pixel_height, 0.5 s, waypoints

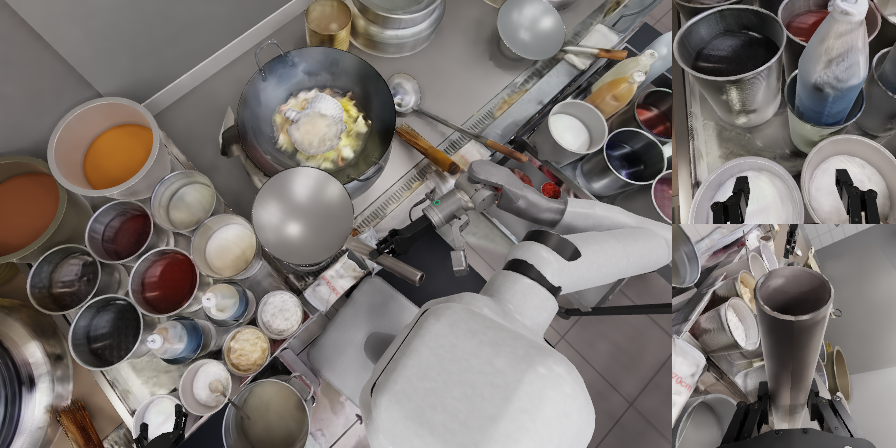R 92 760 138, -82 24 -52, -39 -90 19, 30. L -382 848 -204, -38 58 72, 88 -1 47, 72. Camera 1079, 0 96 27, 100 0 0

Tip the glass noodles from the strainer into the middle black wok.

R380272263500500508470
